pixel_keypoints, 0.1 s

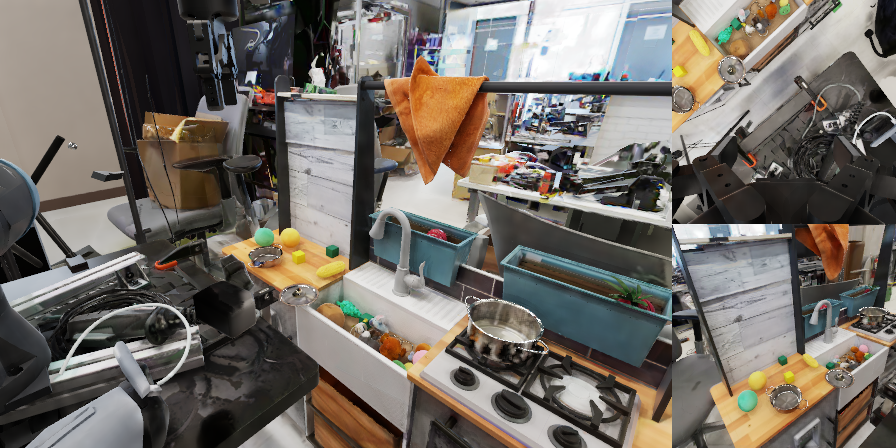R -165 -178 507, 4 92 40, 7 40 -91, 85. Camera 504, 0 -92 -38

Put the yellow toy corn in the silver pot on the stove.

R385243642401354620398370648
